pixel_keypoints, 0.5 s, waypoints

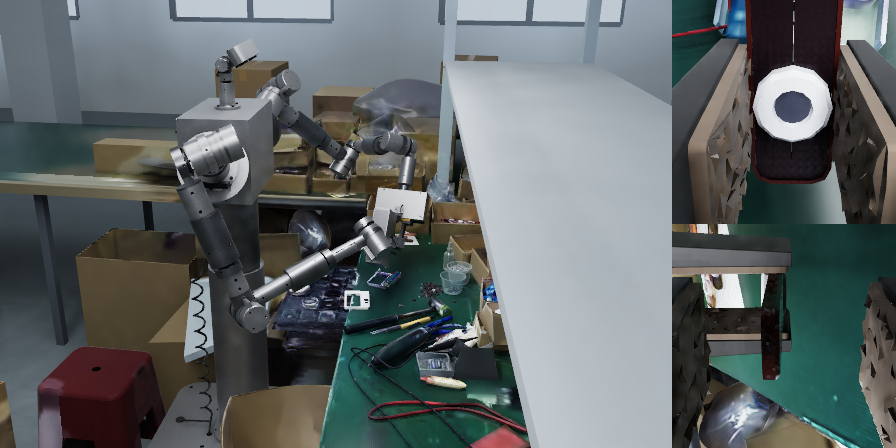R 158 62 1989, 30 20 93, -18 97 -15, 33. L 174 62 2042, -17 98 -15, -94 -11 32, 17. Camera 837, 0 -94 -34

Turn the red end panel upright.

R546522508558525506556542508 L565472500554530499564533501
